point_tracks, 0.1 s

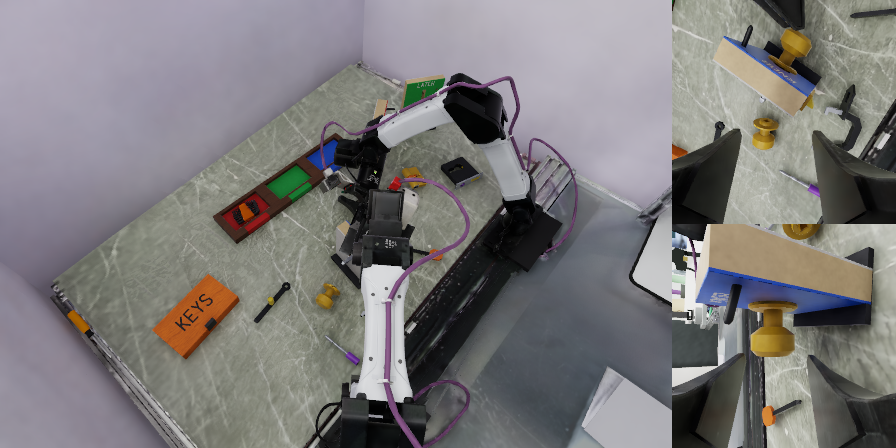R 82 13 1018, -26 93 -26, -35 16 92, 55. L 64 52 866, 2 -11 99, 92 39 3, 63. Camera 939, 0 -54 -84
0: (381.7, 183.9, 1.049)
1: (377.2, 227.0, 0.983)
2: (363.7, 231.5, 1.053)
10: (371.4, 261.2, 0.746)
11: (386.1, 257.6, 0.867)
12: (348.8, 241.8, 0.864)

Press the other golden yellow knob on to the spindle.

0: (381.8, 183.9, 1.049)
1: (377.2, 227.0, 0.984)
2: (363.8, 231.5, 1.053)
10: (353.0, 265.9, 0.769)
11: (376.4, 268.7, 0.883)
12: (341.6, 249.3, 0.892)
